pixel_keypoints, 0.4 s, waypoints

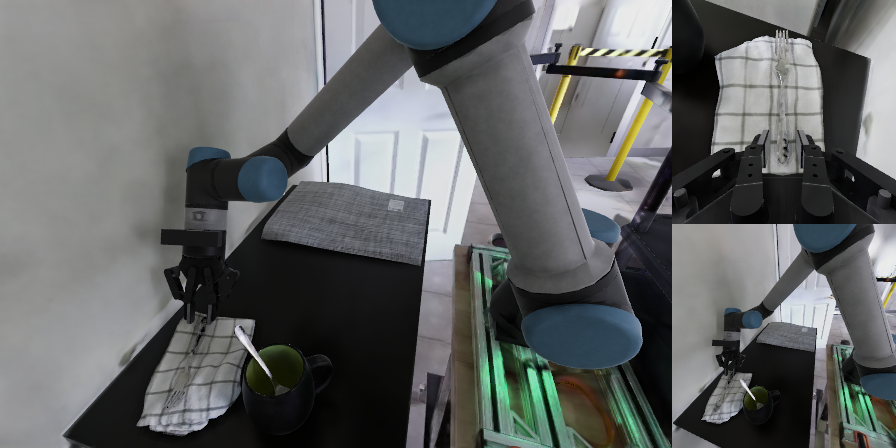R -252 166 612, -6 100 0, -100 -6 -7, 28. Camera 533, -3 -84 -54

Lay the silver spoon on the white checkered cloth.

R367480172395586290366593275
